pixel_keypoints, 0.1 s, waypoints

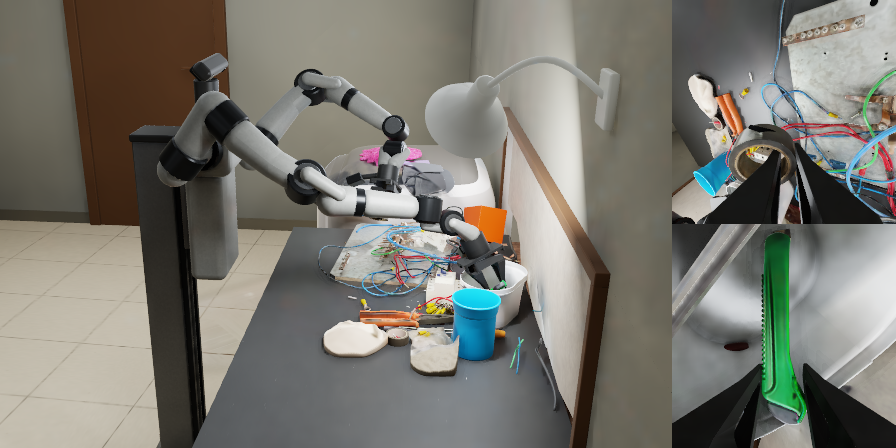R 371 147 1700, 46 88 14, 88 -47 8, 35. L 120 -22 1950, -17 98 -13, 32 18 93, 12. Camera 803, 0 -94 -34

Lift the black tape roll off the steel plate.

R635528501647605501670585501 L564427481554491465553486471
